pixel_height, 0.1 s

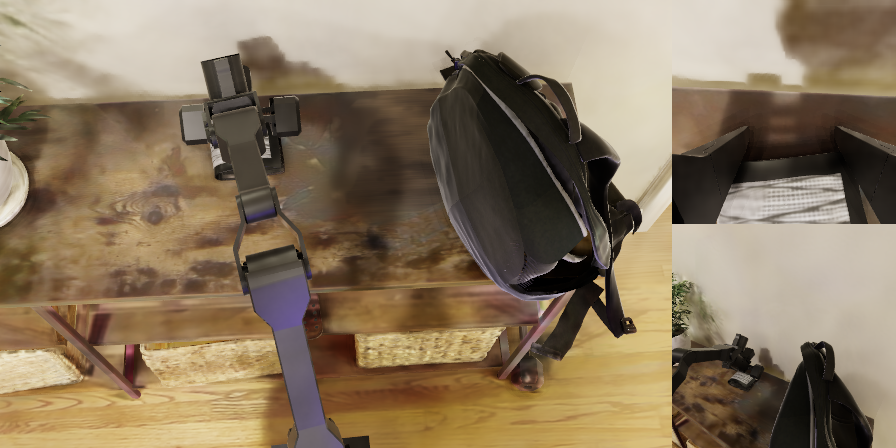R -152 1197 714, -5 81 58, 100 -1 9, 79. Camera 1530, 0 92 40, 100 0 0

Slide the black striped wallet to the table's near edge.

R244124332499500500499
